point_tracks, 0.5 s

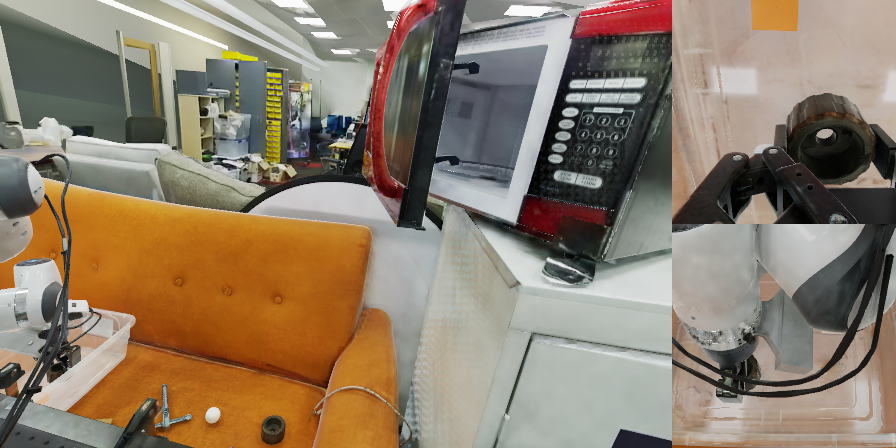R -778 417 935, -8 94 33, -98 -13 15, 60. Camera 790, 8 -94 -33
0: (52.0, 336.3, 0.896)
1: (72.9, 374.3, 0.929)
2: (48.6, 368.8, 0.941)

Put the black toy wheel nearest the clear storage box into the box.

0: (52.5, 336.4, 0.896)
1: (68.3, 373.3, 0.932)
2: (54.2, 369.9, 0.939)
